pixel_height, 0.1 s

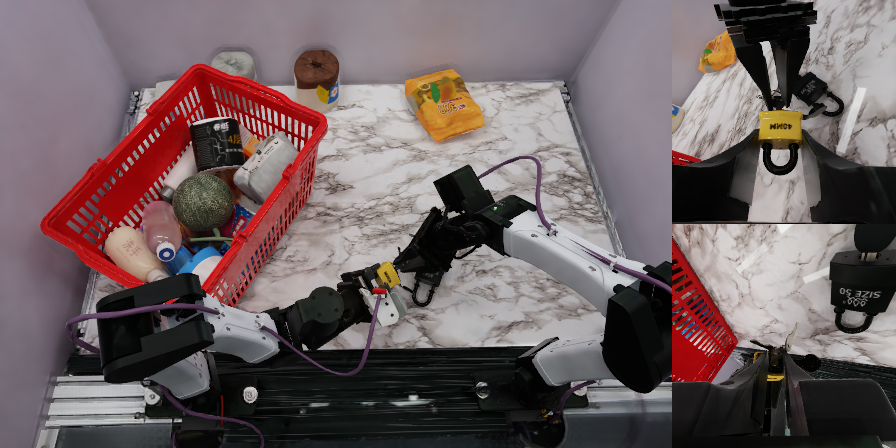R 130 837 387, -47 86 19, 72 50 -48, 17. L 85 832 347, 79 17 59, 46 48 -75, 44. Camera 938, 0 87 49, 100 0 0

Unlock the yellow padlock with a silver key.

R403265101495502496483 L384280107500500500456
